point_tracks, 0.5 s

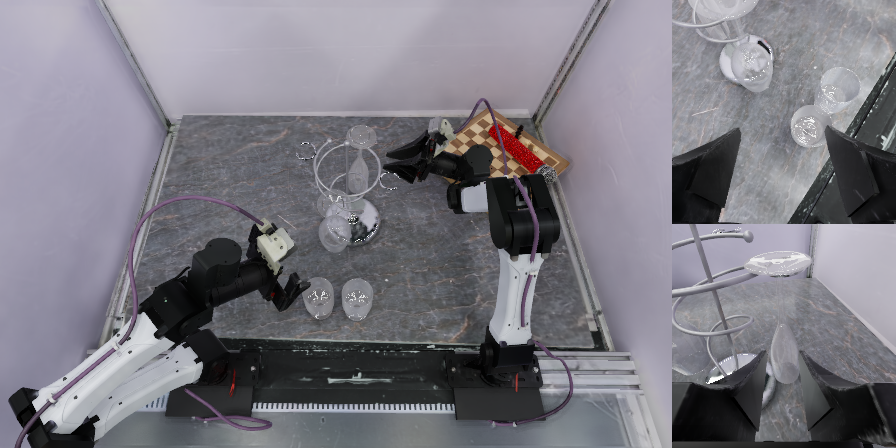R 131 -155 980, -96 -27 2, 24 -84 48, 35. L -86 85 816, 74 -27 62, 58 72 -38, 89. Camera 952, -3 -50 -87
0: (438.9, 172.9, 0.978)
1: (388.4, 168.5, 0.967)
2: (392.5, 150.8, 0.993)
10: (239.9, 288.4, 0.742)
11: (308.0, 287.8, 0.796)
12: (278.7, 246.1, 0.837)

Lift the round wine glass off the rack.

0: (438.9, 172.9, 0.978)
1: (388.4, 168.5, 0.967)
2: (392.6, 150.8, 0.993)
10: (289.7, 274.7, 0.716)
11: (343.6, 240.2, 0.786)
12: (292.5, 219.9, 0.806)
